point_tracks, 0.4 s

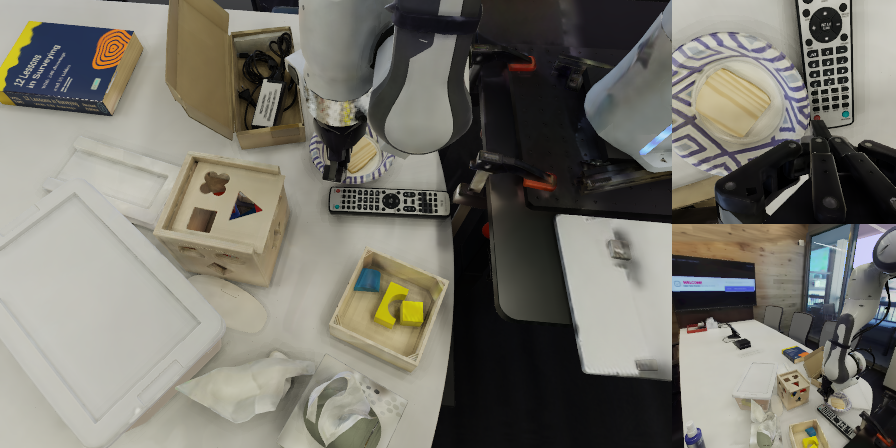R 7 -82 724, 2 44 90, -20 88 -43, 0. Camera 679, -1 -45 -90
0: (339.8, 125.8, 0.617)
1: (341.8, 168.0, 0.729)
2: (339.3, 178.3, 0.720)

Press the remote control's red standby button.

0: (338.1, 132.3, 0.620)
1: (340.2, 173.7, 0.731)
2: (337.4, 183.9, 0.723)
